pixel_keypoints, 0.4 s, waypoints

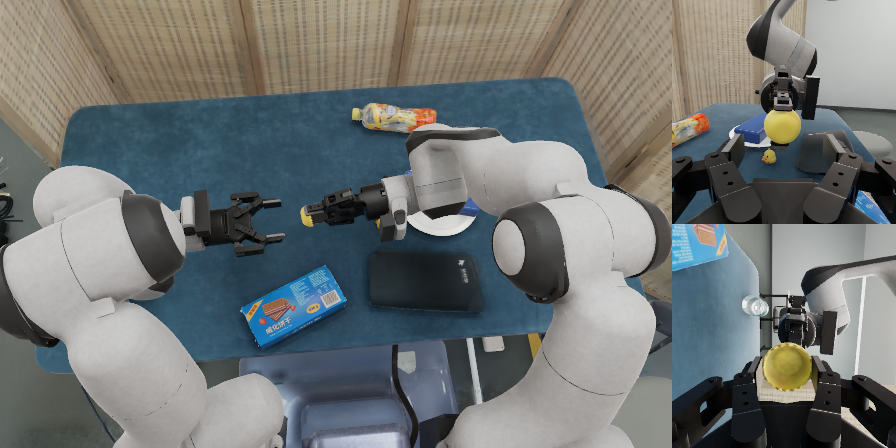R -47 -20 1087, -98 20 -4, -4 -38 -93, 42. L -122 -9 1077, 99 -12 10, 15 88 -44, 70. Camera 1151, 1 -41 -91

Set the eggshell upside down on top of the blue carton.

R532473498477490477476483511 L391506503451524501445463501
